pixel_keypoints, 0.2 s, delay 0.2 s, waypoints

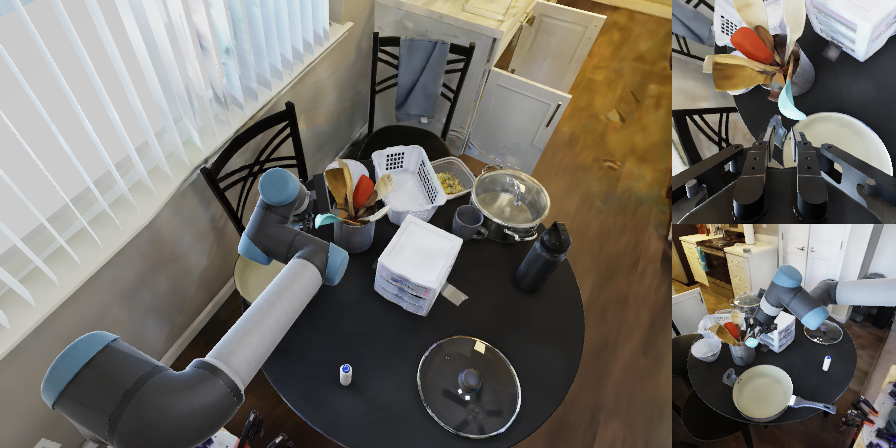R -74 -35 1161, 15 14 98, 18 97 -17, 20. Camera 1231, 0 -59 -81

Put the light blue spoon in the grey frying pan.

R453494507471474500468508510
